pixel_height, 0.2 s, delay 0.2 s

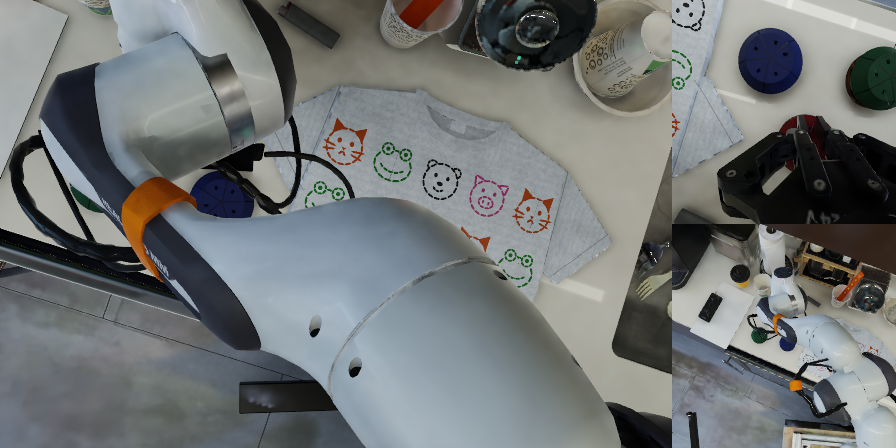R -55 787 110, -1 96 -27, -100 0 6, 17. Camera 1010, 15 99 1, 99 -15 0

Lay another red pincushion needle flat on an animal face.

R184136222503503500501
